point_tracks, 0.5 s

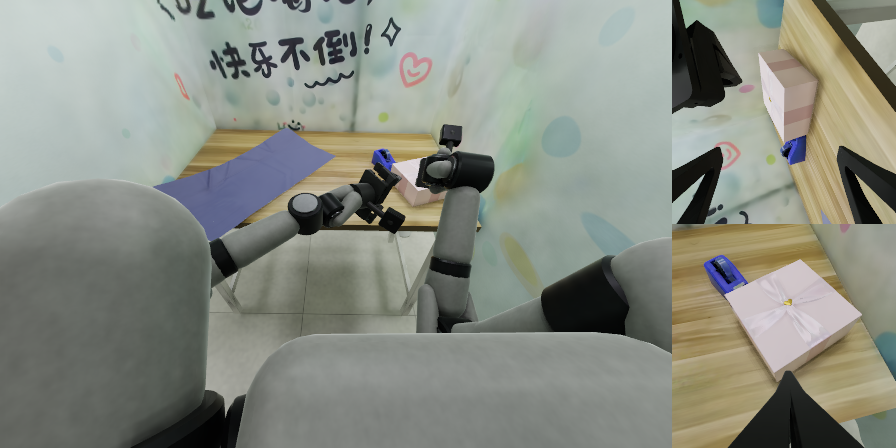R 256 -127 631, 16 -17 97, 98 17 -13, 0. L 132 -80 601, 72 -16 67, -37 73 57, 89. Base. Camera 513, 2 -69 -73
0: (445.3, 174.7, 0.514)
1: (428.4, 175.6, 0.632)
2: (436.2, 176.8, 0.630)
10: (356.5, 196.6, 0.521)
11: (377.9, 209.1, 0.633)
12: (399.2, 174.3, 0.570)
base: (0.000, 0.000, 0.000)

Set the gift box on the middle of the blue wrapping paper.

0: (445.3, 174.7, 0.514)
1: (428.4, 175.6, 0.632)
2: (436.2, 176.7, 0.630)
10: (356.6, 196.6, 0.521)
11: (378.0, 209.0, 0.632)
12: (399.3, 174.2, 0.570)
base: (0.024, -0.009, 0.000)
